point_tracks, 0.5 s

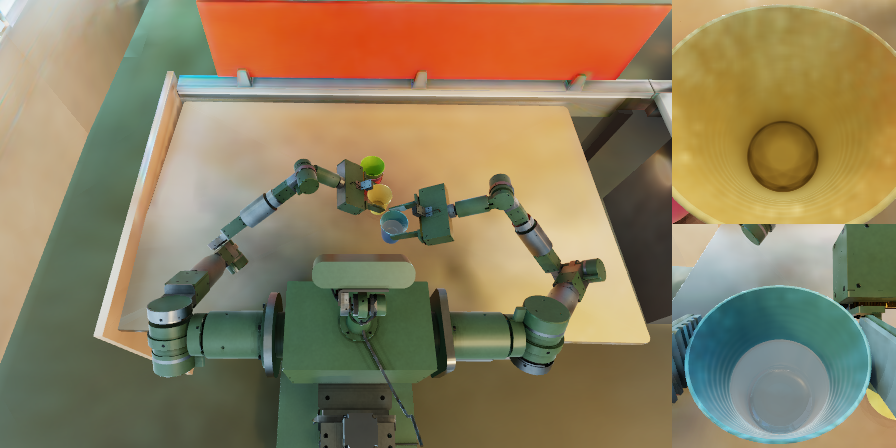R 164 -2 1121, -88 20 42, 1 -89 46, 78. L 135 -80 1273, 80 27 54, 1 89 -46, 74. Camera 1197, 1 -46 -89
0: (437.9, 214.0, 1.071)
1: (396.1, 239.2, 1.099)
2: (394.1, 207.9, 1.143)
10: (349.0, 186.6, 1.209)
11: (379.6, 211.8, 1.252)
12: (378.0, 186.1, 1.295)

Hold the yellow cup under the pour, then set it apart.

0: (435.1, 181.2, 1.073)
1: (390.8, 198.1, 1.117)
2: (395.3, 172.5, 1.152)
10: (348.4, 188.4, 1.217)
11: (378.6, 211.7, 1.263)
12: (377.3, 190.0, 1.300)
